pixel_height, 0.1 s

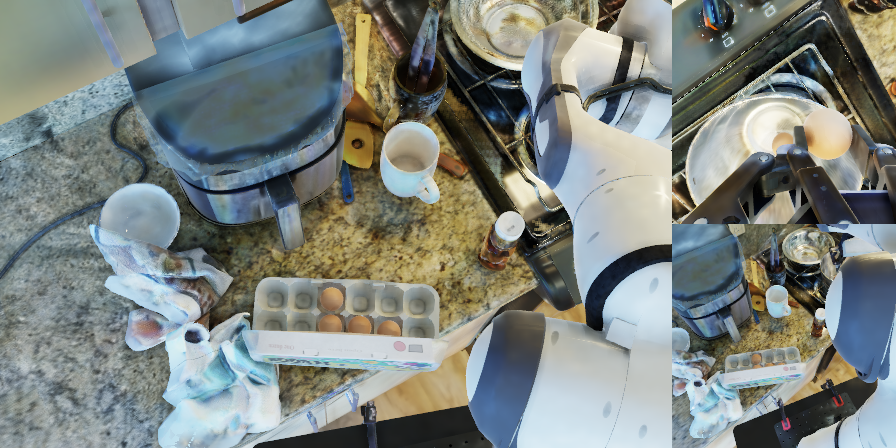R 359 1078 511, -1 100 0, -99 -1 11, 36. Camera 1284, 0 95 32, 100 0 0

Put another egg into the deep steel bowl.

R605110198499499499490
